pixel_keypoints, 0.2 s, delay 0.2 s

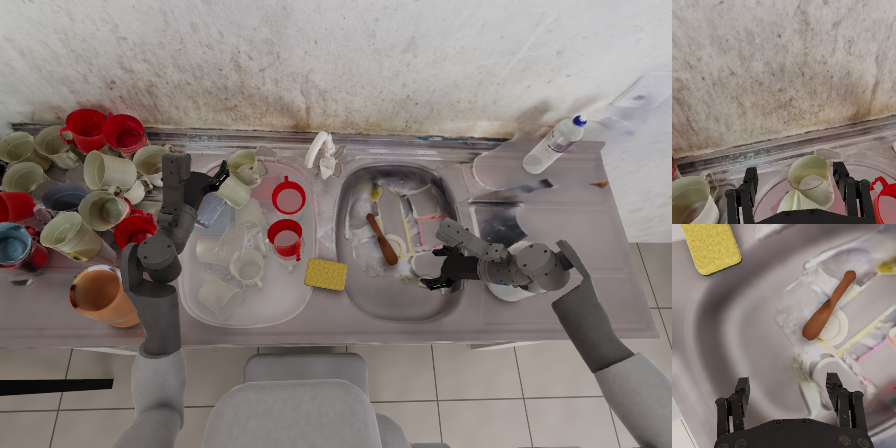R 220 99 876, -56 8 82, 46 -80 39, 72. L -285 -134 830, 11 -79 61, 99 16 3, 72. Camera 1046, 8 -37 -93

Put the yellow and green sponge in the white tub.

R616567516566597506577541510
